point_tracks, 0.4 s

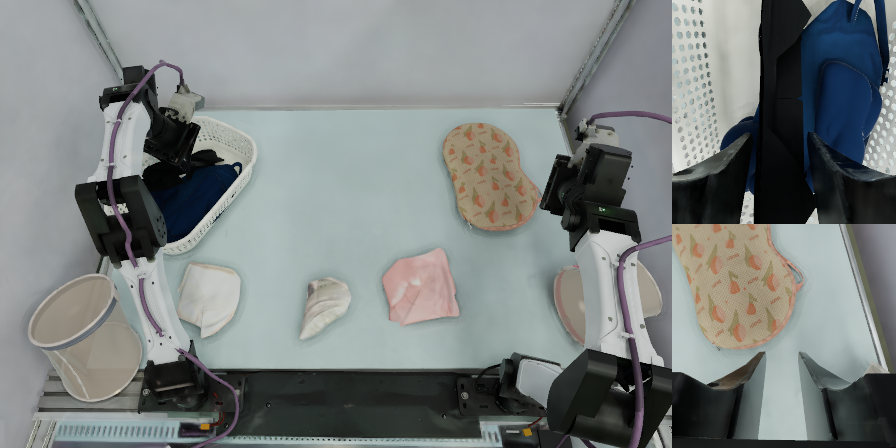R 419 -56 887, 22 -37 90, 97 21 -15, 28. L -359 -141 1063, 14 17 98, 90 40 -20, 45. Camera 963, -2 -51 -86
0: (572.3, 216.7, 0.779)
1: (544.3, 191.9, 0.891)
2: (570.7, 197.0, 0.883)
10: (149.7, 144.0, 0.946)
11: (189.7, 167.1, 1.057)
12: (166.0, 156.4, 1.070)

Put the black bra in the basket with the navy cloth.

0: (572.1, 216.9, 0.779)
1: (544.4, 192.0, 0.891)
2: (570.6, 197.1, 0.883)
10: (150.2, 144.5, 0.948)
11: (192.2, 168.7, 1.057)
12: (164.4, 156.3, 1.072)
